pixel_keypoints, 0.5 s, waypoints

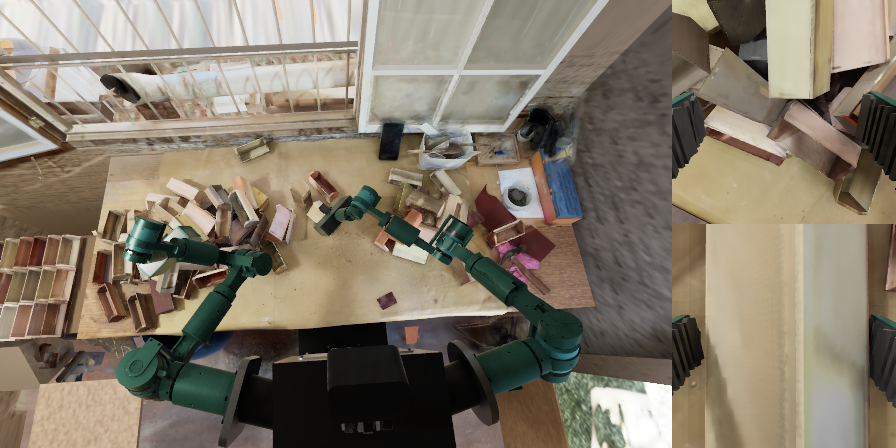R -40 -24 1300, -32 2 95, 66 -71 24, 80. L -456 75 1069, -4 1 100, 70 -71 3, 80. Camera 1250, 0 -31 -95

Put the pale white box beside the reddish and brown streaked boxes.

R502486466 L336540500
